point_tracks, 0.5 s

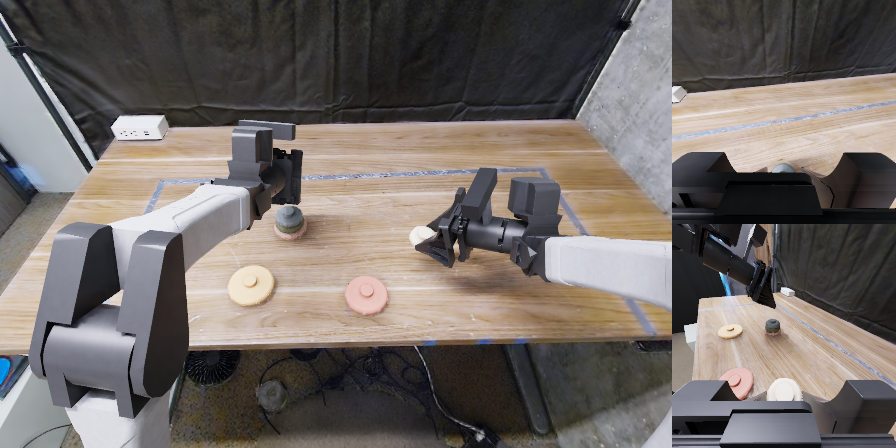R 173 29 682, -79 -15 59, 52 -68 52, 50. L -107 -70 741, 15 -32 93, 99 11 -12, 49. Camera 626, -1 -68 -73
0: (492.6, 251.5, 0.611)
1: (419.3, 252.2, 0.664)
2: (433.4, 226.6, 0.700)
10: (265.0, 206.0, 0.629)
11: (300.6, 191.7, 0.737)
12: (268.1, 188.3, 0.745)

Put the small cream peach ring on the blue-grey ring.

0: (459.3, 242.4, 0.622)
1: (391.8, 251.9, 0.667)
2: (394.0, 240.4, 0.684)
10: (256.9, 208.9, 0.596)
11: (303.7, 195.3, 0.693)
12: (280.1, 187.8, 0.707)
